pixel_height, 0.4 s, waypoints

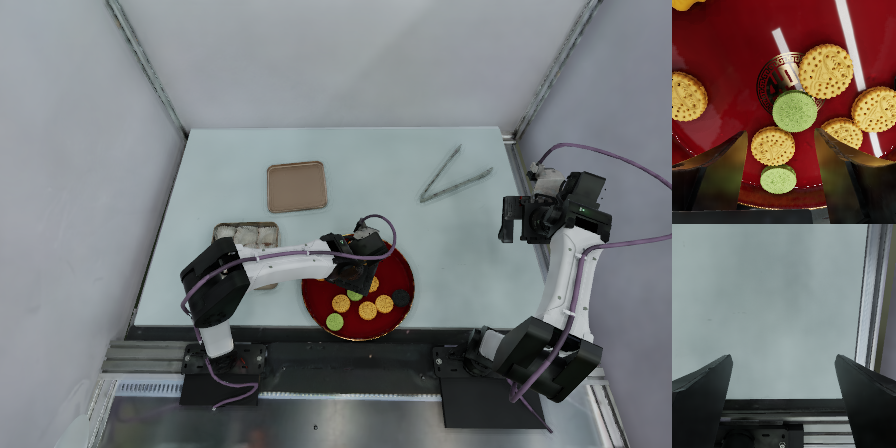R 413 756 415, 1 82 57, 100 0 -1, 85. L 19 898 351, 14 93 33, 92 0 -38, 57. Camera 959, -2 86 51, 100 2 0

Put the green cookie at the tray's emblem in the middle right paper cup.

R521234201499500501500 L356286055498506501499
